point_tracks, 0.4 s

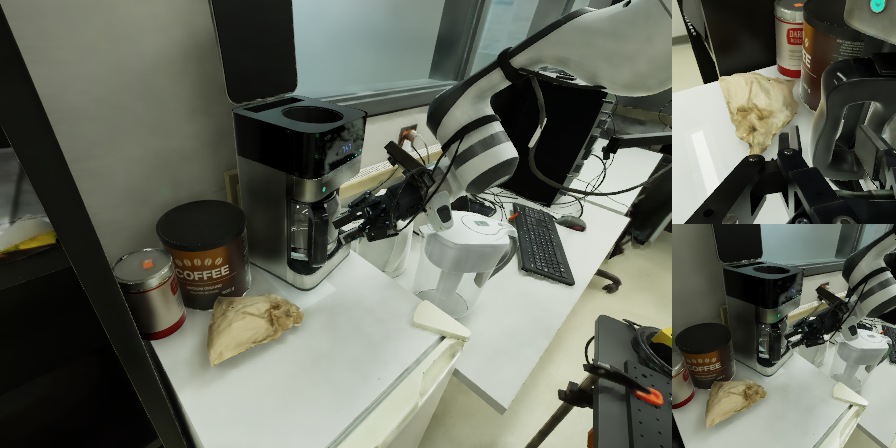R 11 12 632, -91 42 -2, -28 -55 79, 45. Camera 523, 8 -83 -55
0: (397.3, 204.2, 0.634)
1: (346.9, 240.1, 0.606)
2: (337.1, 221.2, 0.657)

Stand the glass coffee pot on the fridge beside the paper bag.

0: (380.9, 212.3, 0.637)
1: (330.2, 248.7, 0.611)
2: (322.0, 229.3, 0.662)
